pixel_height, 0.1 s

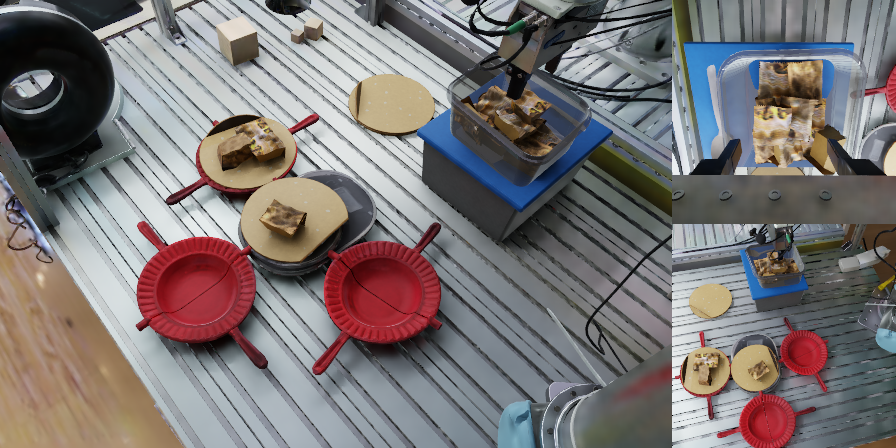R 275 497 604, 0 100 0, -74 0 -67, 76. Camera 729, 2 81 59, 100 -2 0

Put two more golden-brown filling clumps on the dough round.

R531086221500500500502
